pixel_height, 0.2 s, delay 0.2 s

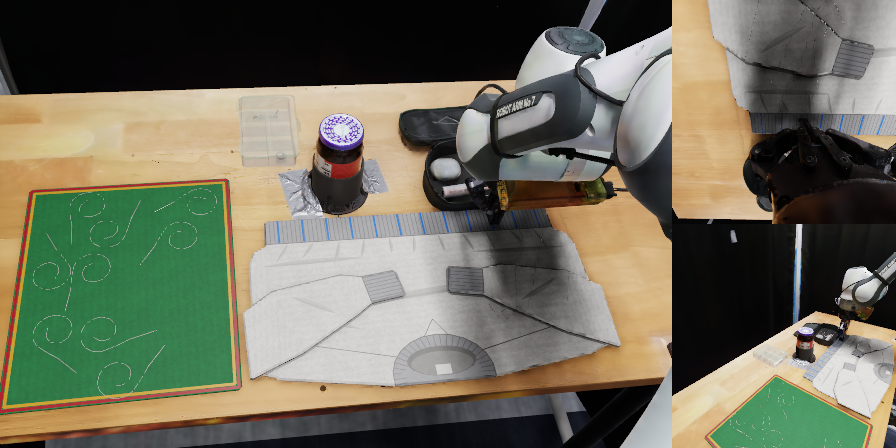R 310 833 623, 0 100 0, -99 0 -13, 1. Camera 856, 6 81 58, 100 -8 0

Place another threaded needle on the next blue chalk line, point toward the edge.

R495215023500500500499
